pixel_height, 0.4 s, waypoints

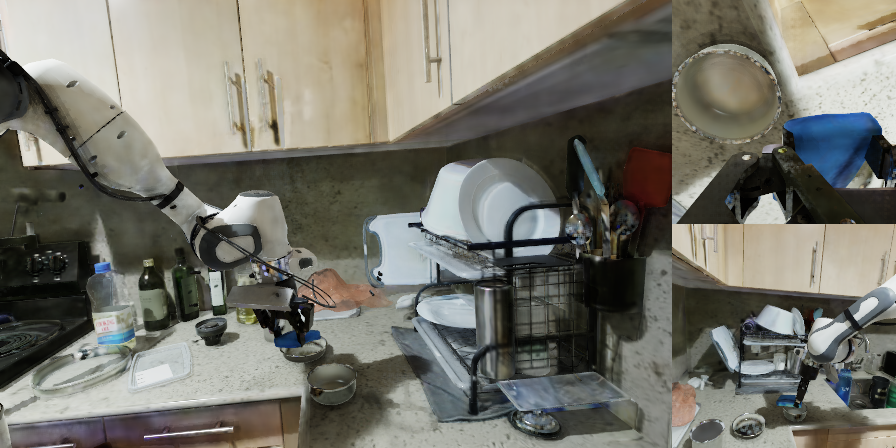R -129 340 758, 6 97 22, -95 -1 33, 53. Camera 467, -1 11 99, 100 7 0

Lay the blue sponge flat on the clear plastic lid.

R229338116504435500462
